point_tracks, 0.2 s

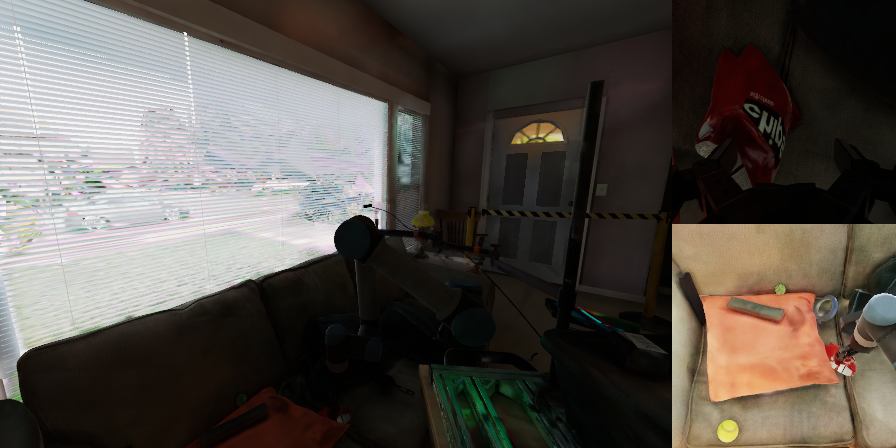R 13 662 1018, 5 97 24, 41 -24 88, 85. Camera 905, -1 -99 -17
0: (338.1, 373.4, 0.989)
1: (333.7, 411.9, 0.972)
2: (344.9, 389.2, 1.064)

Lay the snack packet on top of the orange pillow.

0: (338.2, 373.8, 0.989)
1: (333.8, 412.2, 0.972)
2: (345.0, 389.5, 1.065)
